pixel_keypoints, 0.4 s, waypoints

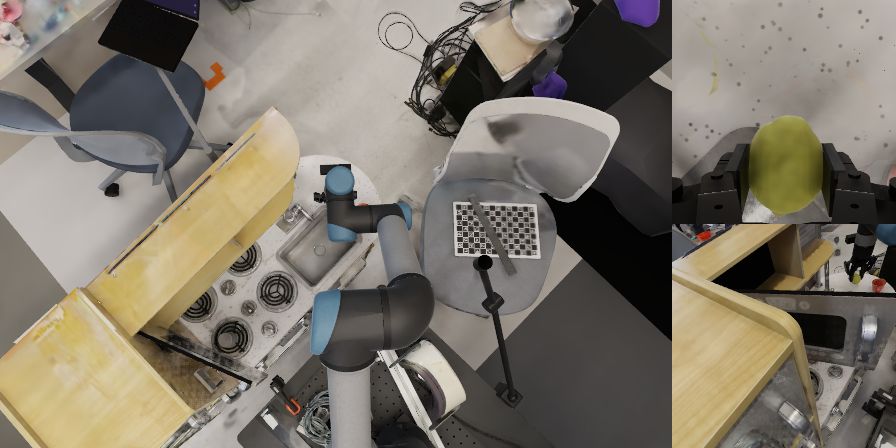R -7 -76 1453, -6 13 99, 100 -5 7, 35. Camera 1483, -1 -21 -98

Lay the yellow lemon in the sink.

R502446449496457454502457453
